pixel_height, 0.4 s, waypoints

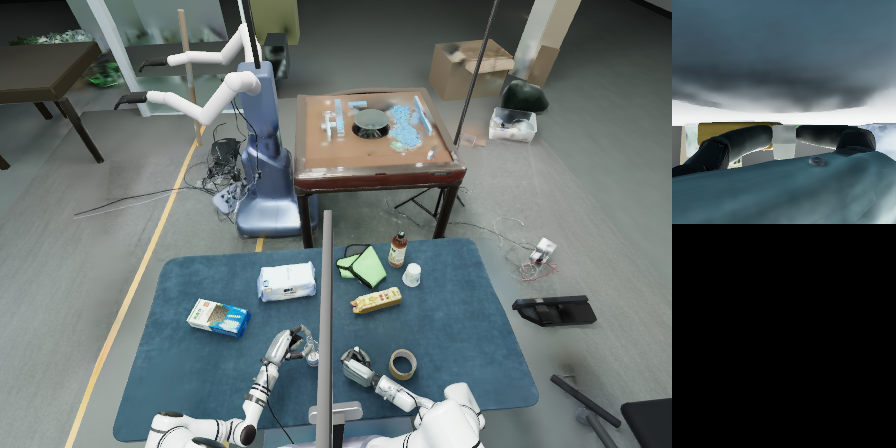R 50 1226 451, 6 49 87, -100 0 7, 18, tips -2 102 117, -12 123 141, -19 82 91, -37 86 78, -52 84 64. L -105 1081 427, 95 26 19, -20 0 98, 19, tips -30 95 113, -26 113 152, -7 82 92, 3 93 75, 22 92 73. Camera 1246, -2 75 66, 100 2 0

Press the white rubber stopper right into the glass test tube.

R357348041500501501487t500500501i500500500 L311342165500500500481t500500500i500500500
